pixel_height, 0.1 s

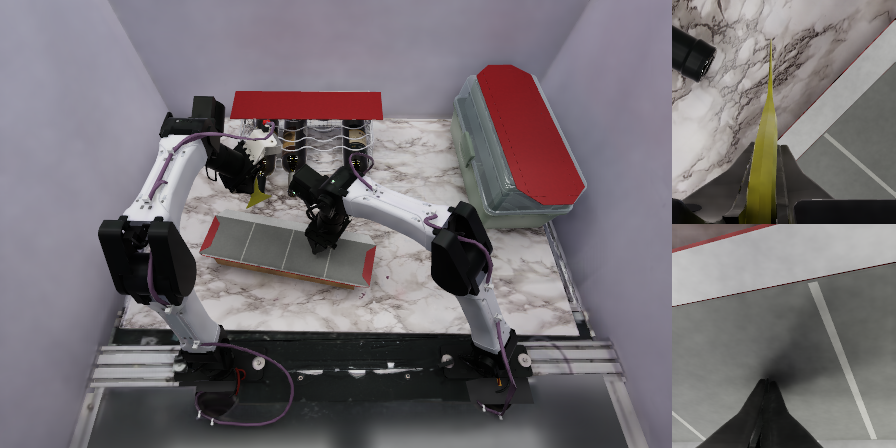R -43 770 364, -13 99 8, 84 15 -52, 0. L -205 684 488, 46 85 26, 50 -1 -86, 7. Camera 852, 0 87 49, 100 0 0

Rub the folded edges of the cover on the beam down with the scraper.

R322253071497500494500 L252183171495494503493
